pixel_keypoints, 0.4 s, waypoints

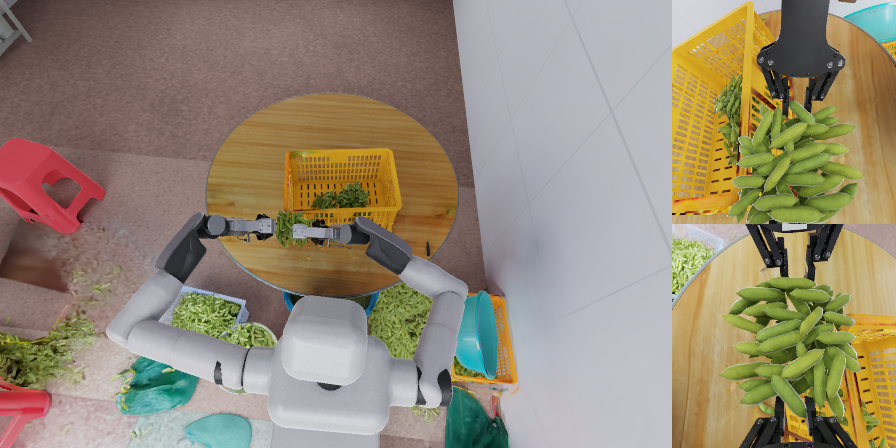R -87 27 1238, -54 -1 84, 9 -100 4, 18. L -219 12 1235, 57 2 82, 1 100 -3, 18. Camera 1309, 2 -51 -86

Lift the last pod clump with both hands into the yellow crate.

R495508485477511486477499485 L418499488444511487444490488
